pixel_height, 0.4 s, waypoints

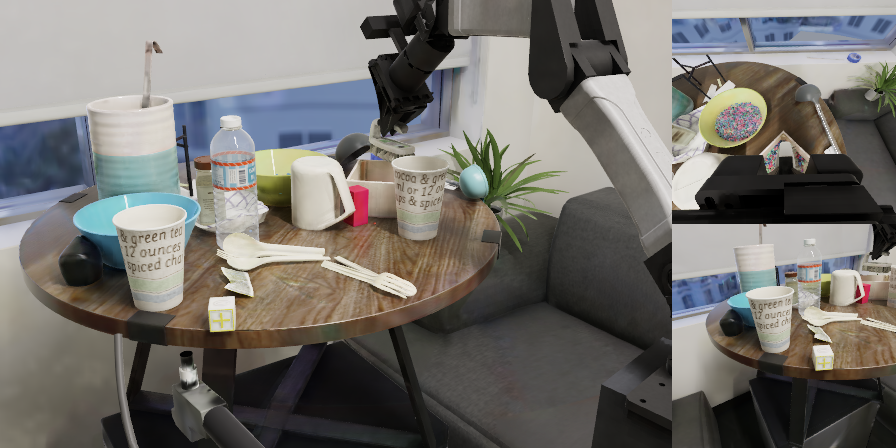R 89 271 1146, -41 68 61, 83 0 56, 14. Camera 405, 0 36 93, 100 0 0

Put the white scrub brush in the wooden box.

R387138118503500502486
